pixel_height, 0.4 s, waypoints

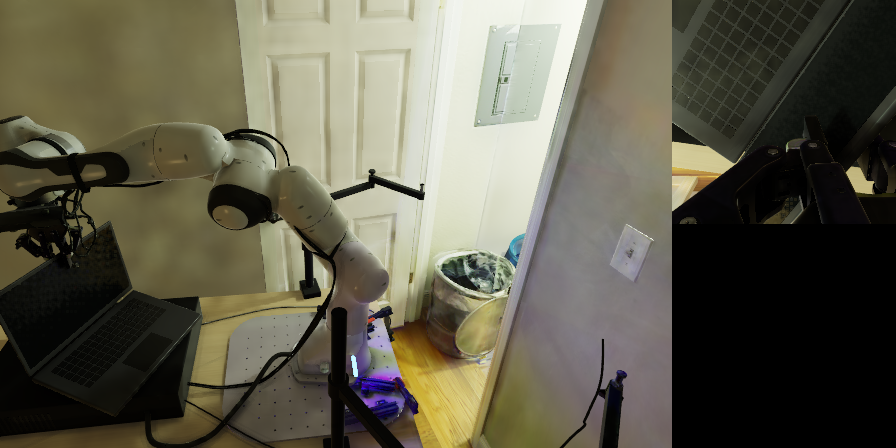R -656 619 843, 3 100 -4, -96 1 -26, 20. Camera 954, 0 52 86, 100 0 0

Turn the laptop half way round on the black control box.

R041276325502444501480
